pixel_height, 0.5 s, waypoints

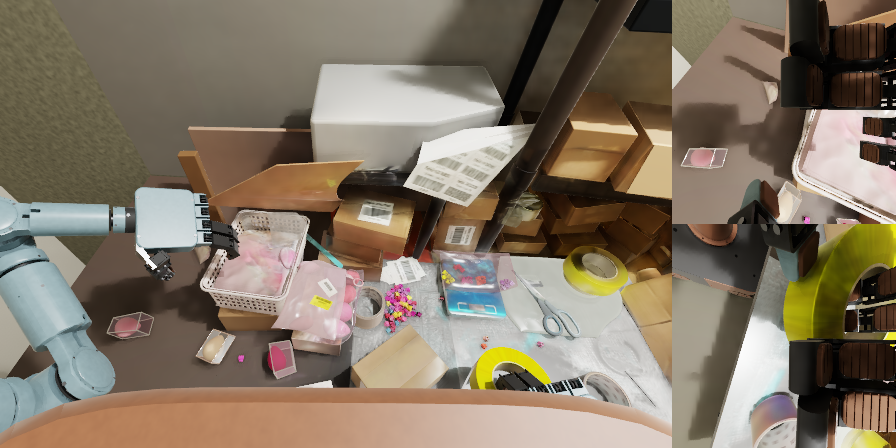R 308 652 118, 4 100 2, -27 3 -96, 32, tips -73 -78 104, -80 -123 116, -55 -130 112, -14 -82 62, 5 -92 52. L -293 516 370, -46 88 14, 69 26 68, 103, tips -78 61 116, -100 176 110, -76 189 107, -12 82 61, 8 92 53. Base. Camera 757, -1 75 66, 100 1 0

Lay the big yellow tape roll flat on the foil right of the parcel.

R506410070504491486468t500500500i500500500m500500500r500500500l500500500 L191257241500500500501t500500500i500500500m500500500r500500500 B500500499
